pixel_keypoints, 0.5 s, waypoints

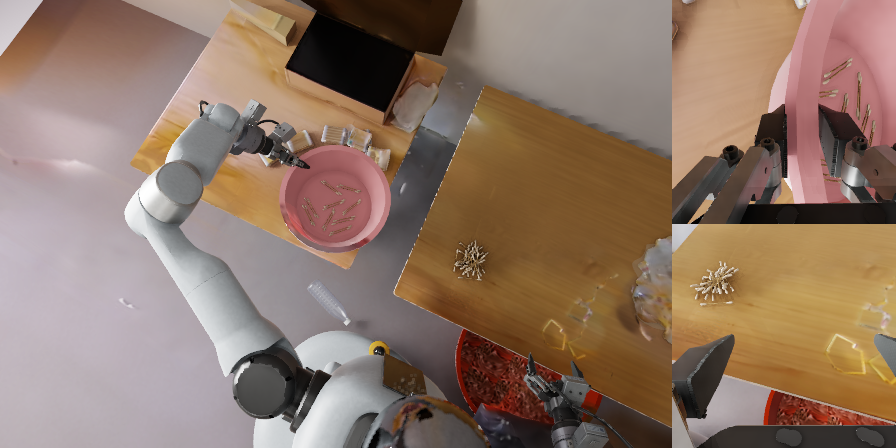R 515 321 1068, 15 -62 77, 98 17 -5, 98. L -89 -168 1276, 65 25 72, 58 45 -68, 22. Camera 1314, -1 -25 -97

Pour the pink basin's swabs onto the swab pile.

L465390465496419475492413463
